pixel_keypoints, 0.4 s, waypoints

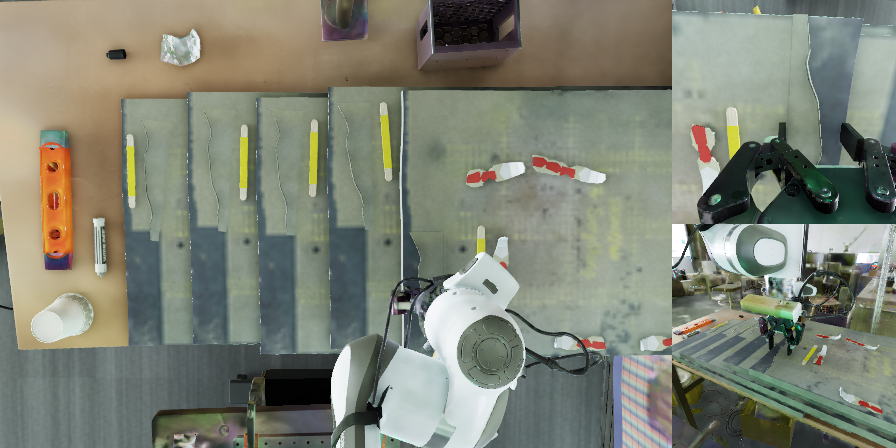R 144 107 936, -2 -6 100, -100 3 -2, 60. Camera 1046, 1 6 -100

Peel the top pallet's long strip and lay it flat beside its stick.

R609615504618593503570595504
